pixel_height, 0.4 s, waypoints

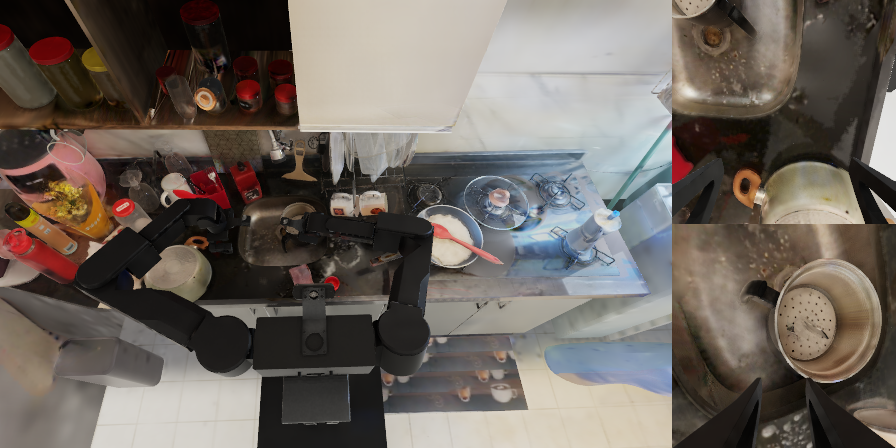R -90 1148 628, -27 90 34, 18 -30 94, 33. L -330 1049 544, 17 98 1, 9 0 -100, 95. Camera 1234, 2 87 50, 100 -2 0

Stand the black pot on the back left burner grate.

R299233073501497499502 L226242194500505500501
